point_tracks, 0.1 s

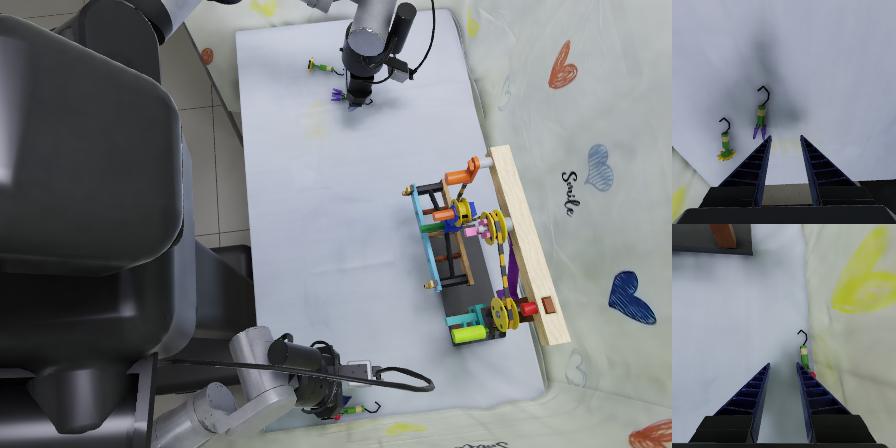R 23 322 846, 51 34 79, 8 90 -43, 40. L 36 -295 1019, -7 27 96, 4 96 -27, 44. Camera 970, 0 -27 -96
0: (313.9, 383.4, 0.751)
1: (346.1, 370.1, 0.859)
2: (348.8, 402.0, 0.833)
10: (356.5, 69.9, 0.904)
11: (351.5, 112.7, 1.011)
12: (350.3, 89.0, 1.028)

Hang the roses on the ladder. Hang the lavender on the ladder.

0: (325.2, 410.1, 0.739)
1: (346.0, 391.2, 0.856)
2: (351.0, 426.6, 0.828)
10: (357.4, 59.1, 0.928)
11: (348.2, 101.3, 1.035)
12: (351.2, 78.3, 1.052)
